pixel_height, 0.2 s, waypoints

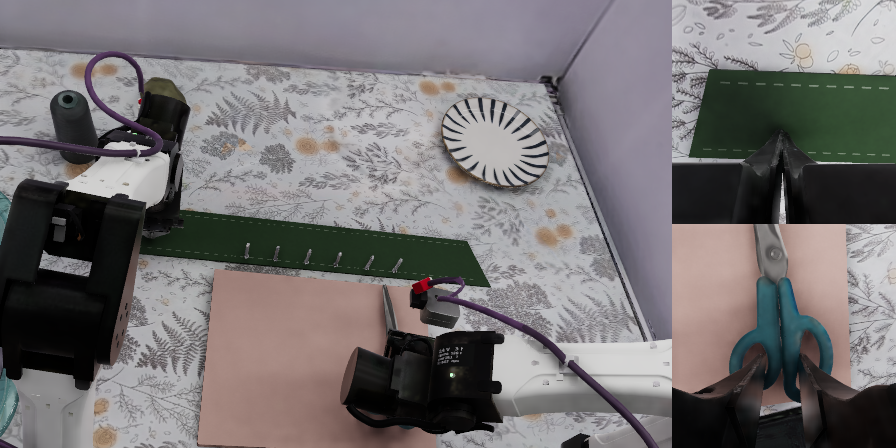R 258 806 292, 10 83 55, 99 -2 -14, 27. L -81 837 514, -3 92 40, 100 1 5, 0. Camera 858, 18 82 55, 98 -22 0

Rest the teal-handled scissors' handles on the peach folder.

R383384055508510502473 L152230012501500500500
